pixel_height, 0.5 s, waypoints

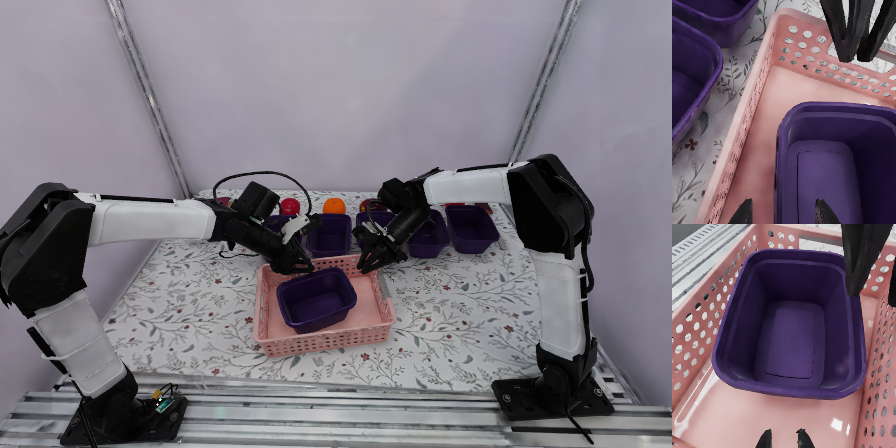R 55 527 486, -70 58 -41, -50 1 87, 12. L -76 524 496, 70 71 12, 36 -20 -91, 32. Camera 638, -1 63 78, 100 2 0

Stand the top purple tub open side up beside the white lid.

R363268111500500500499 L308270093500499500499
